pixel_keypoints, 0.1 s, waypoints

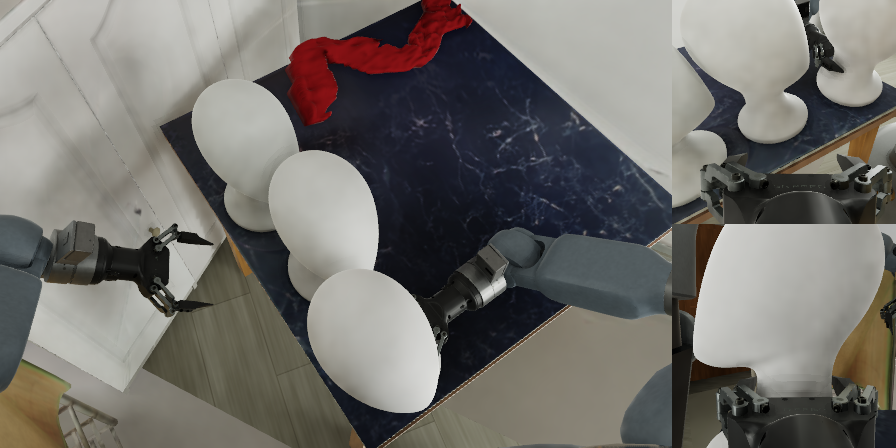R 65 210 853, -82 52 -23, -57 -71 41, 87. L -203 83 886, 80 16 58, 8 92 -37, 102. Camera 938, 0 -47 -88

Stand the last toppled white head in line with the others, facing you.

R602634508557722520532669502 L306562499378631499377521501
